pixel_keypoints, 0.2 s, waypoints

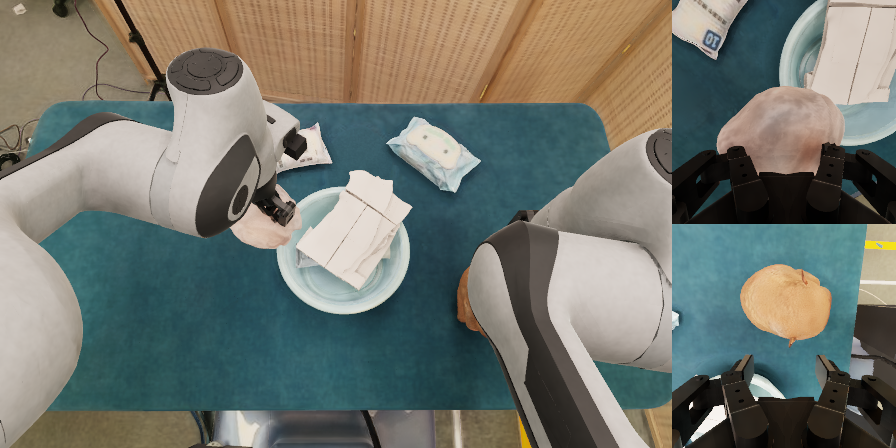R 253 77 590, 0 37 93, 1 93 -37, 59. L -121 -23 683, 0 37 93, 82 53 -21, 53. Camera 849, 1 -36 -93

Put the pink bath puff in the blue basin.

R714541500669542499678617501 L459434494473492501458478489
